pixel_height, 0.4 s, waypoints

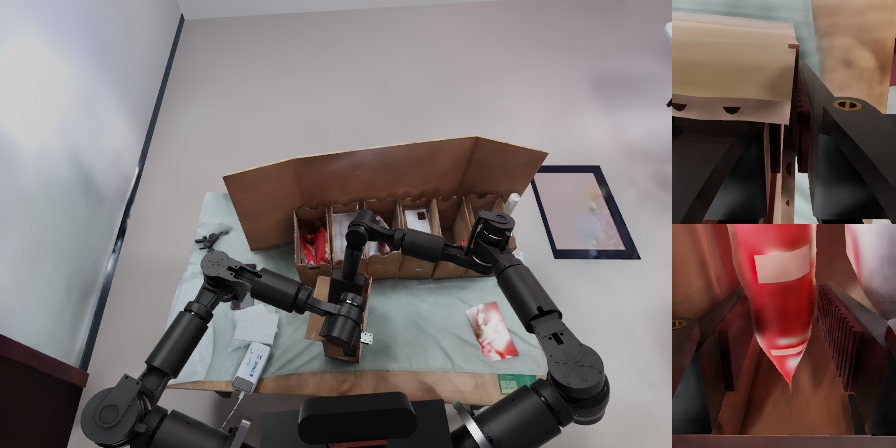R -25 1214 418, -15 93 -34, 97 8 -23, 35. L 13 1185 339, -1 100 0, -13 0 -99, 5. Camera 1300, -2 84 55, 100 3 0

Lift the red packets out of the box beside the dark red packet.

R339325085501500500501 L352350117500500499495
